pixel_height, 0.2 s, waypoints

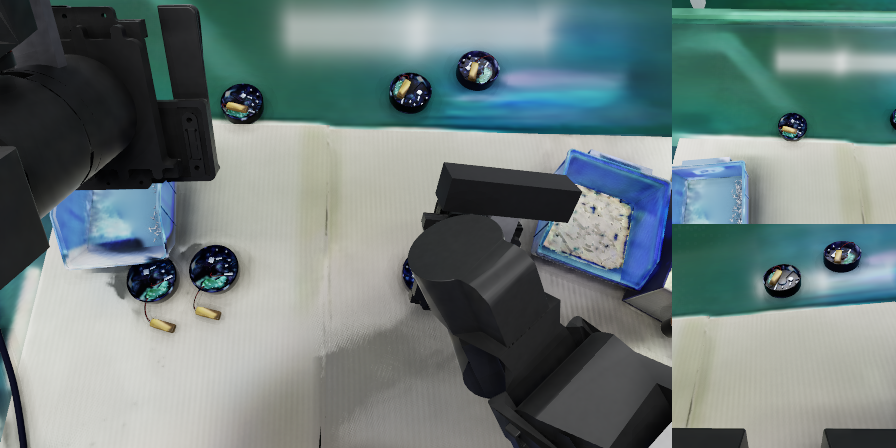R 101 464 142, -2 61 79, 99 11 -6, 7. L -138 310 185, -1 67 75, 100 0 2, 74. Camera 537, 0 94 35, 100 0 0

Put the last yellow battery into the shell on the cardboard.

R427261055495495494493 L154138227
